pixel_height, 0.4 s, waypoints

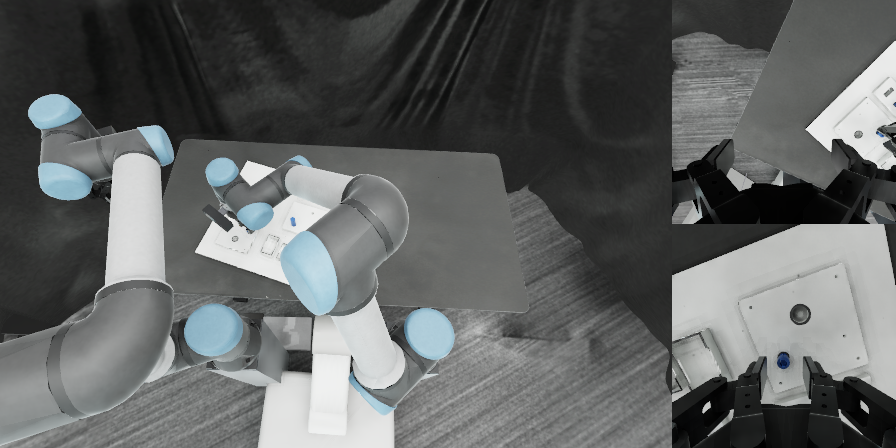R -273 1000 516, 0 100 0, -78 0 62, 33. L -521 783 493, 0 100 0, 91 0 41, 85. Camera 1056, 1 89 46, 100 -1 0

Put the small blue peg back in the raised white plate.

R247228045500500500501 L131195273499501500499
